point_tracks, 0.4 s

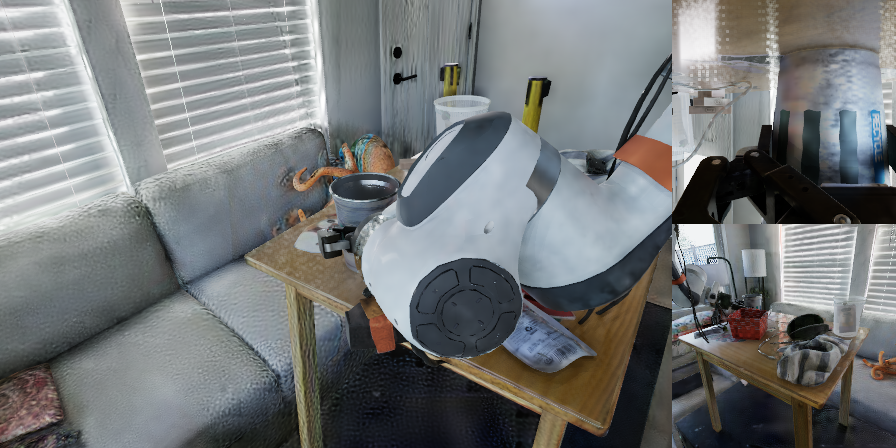R 43 6 591, -10 -13 99, -99 13 -9, 80. Camera 346, -7 -88 -48
0: (384.8, 243.5, 0.473)
1: (400.4, 223.7, 0.595)
2: (331.7, 233.0, 0.587)

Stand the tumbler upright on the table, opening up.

0: (385.0, 243.5, 0.473)
1: (403.4, 223.3, 0.596)
2: (329.2, 233.3, 0.587)
